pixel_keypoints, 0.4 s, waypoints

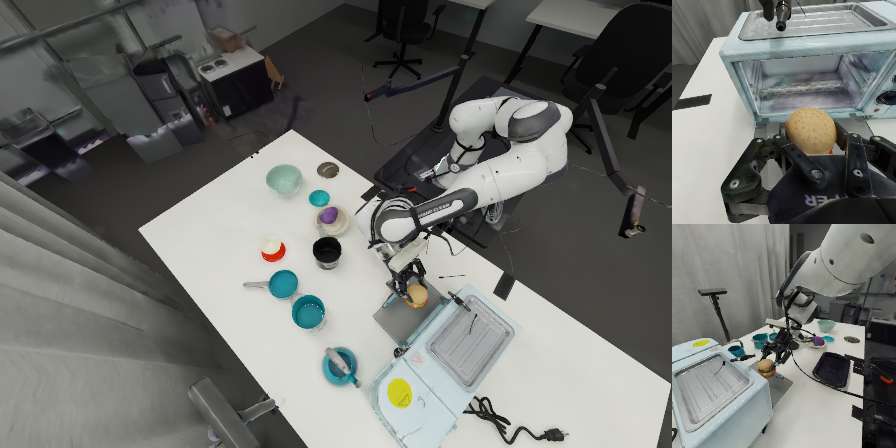R 271 232 866, 56 82 13, -77 57 -31, 65. Camera 990, -1 -53 -85

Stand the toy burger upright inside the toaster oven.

R561571498584607494575620506
